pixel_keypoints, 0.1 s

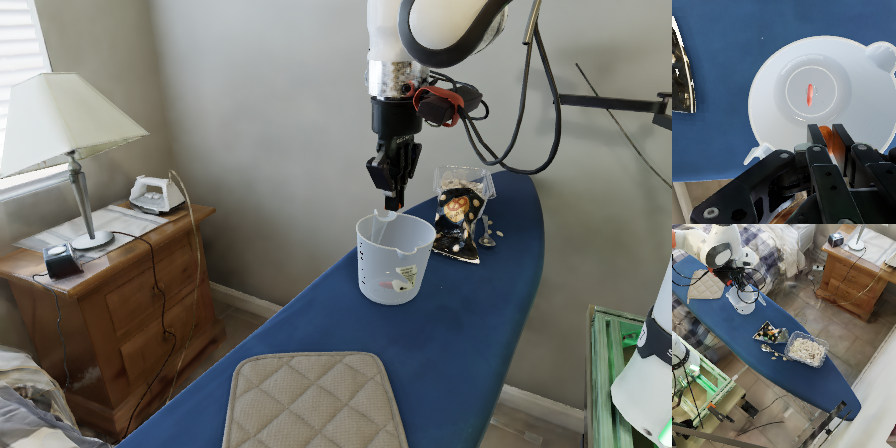R 95 -37 717, 3 90 43, -59 36 -72, 13. Camera 432, -1 -90 -43

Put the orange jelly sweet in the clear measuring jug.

R566362492565469485559475498
